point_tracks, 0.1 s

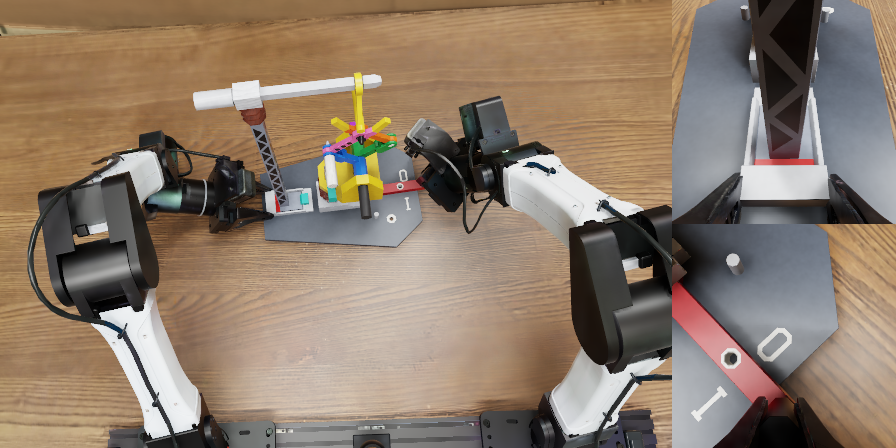R 149 -75 932, -41 0 91, 60 -75 26, 15. L -120 -35 947, 89 6 45, 10 94 -33, 42. Camera 900, -4 -33 -94
0: (471.1, 173.2, 0.823)
1: (419.9, 186.7, 0.928)
2: (431.8, 171.2, 0.937)
10: (193.0, 197.6, 0.893)
11: (265.9, 220.4, 0.936)
12: (263.5, 186.1, 0.957)

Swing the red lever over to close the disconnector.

0: (481.9, 176.0, 0.822)
1: (434.4, 185.1, 0.931)
2: (441.6, 176.7, 0.936)
10: (201.1, 191.4, 0.892)
11: (274.0, 202.6, 0.936)
12: (273.5, 191.5, 0.943)
